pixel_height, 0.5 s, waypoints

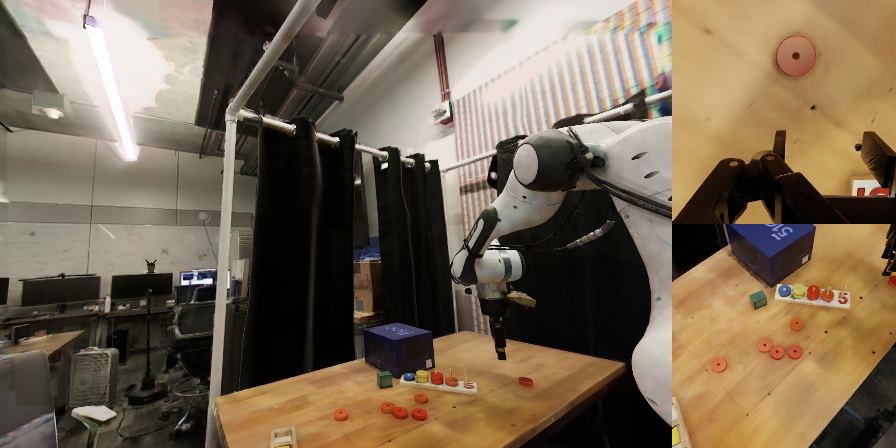R 480 295 866, 2 100 -1, -43 0 -91, 54. Camera 379, 1 -14 99, 100 5 0

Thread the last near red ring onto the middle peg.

R520359068501497502501
